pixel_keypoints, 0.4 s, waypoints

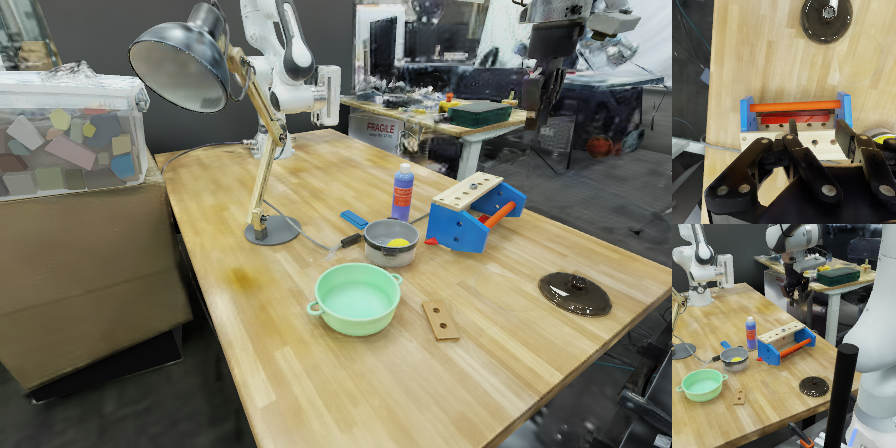R 397 -202 643, 9 87 48, -75 38 -55, 44. Camera 449, 0 -87 -50

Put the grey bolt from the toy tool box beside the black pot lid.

R650334710644406697633417694
